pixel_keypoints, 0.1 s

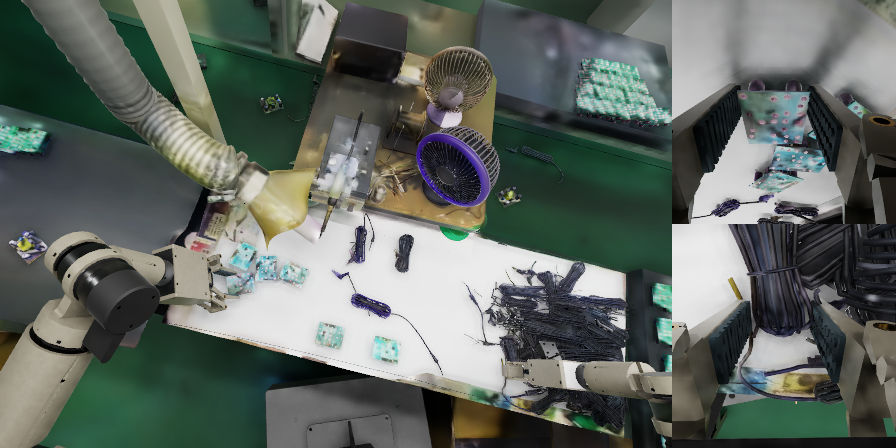R 364 297 668, -7 37 93, 99 12 3, 37. L -210 123 666, 26 28 92, -22 -92 34, 41. Camera 703, 10 -36 -93

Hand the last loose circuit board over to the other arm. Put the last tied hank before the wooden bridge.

R728725473673718478698723477 L354578473394582467395598488
